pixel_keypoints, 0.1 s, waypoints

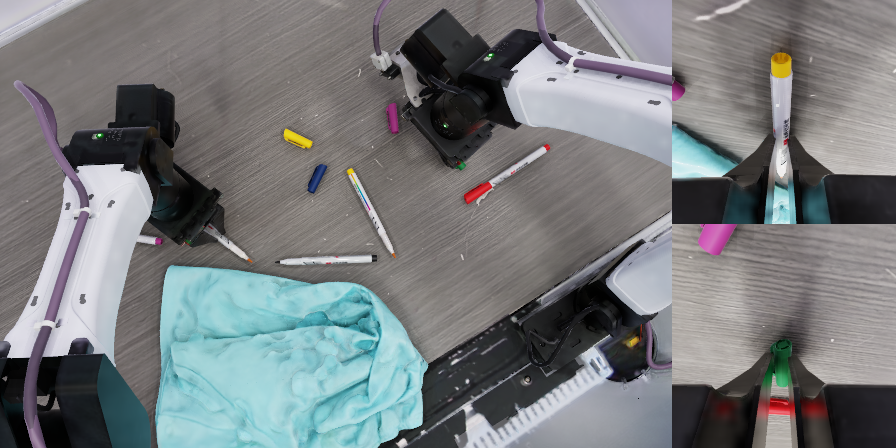R 156 -97 777, -11 6 99, 73 -67 12, 13. L -167 8 759, 2 20 98, 61 -78 14, 9. Camera 759, 0 -19 -98

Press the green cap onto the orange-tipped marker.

R646369502608405502618391501 L343476422376486435366503439
